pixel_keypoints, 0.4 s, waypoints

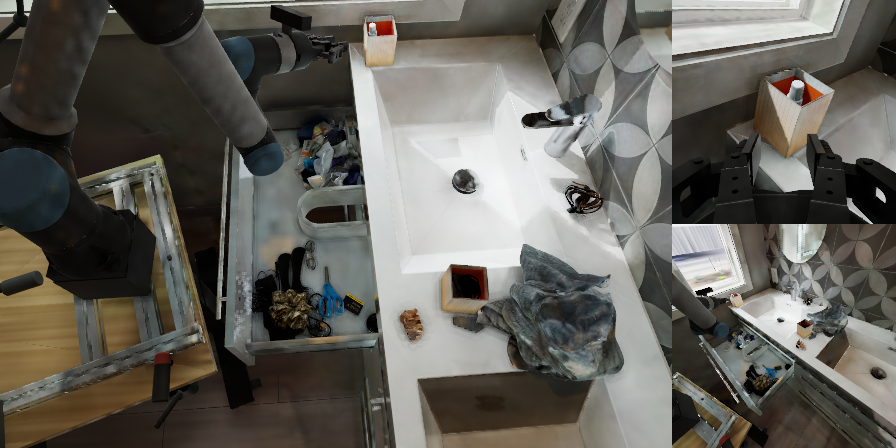R -2 -405 971, 67 -37 64, 73 49 -47, 35. Camera 794, 0 -45 -89

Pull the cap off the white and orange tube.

R436240516460276538476276539
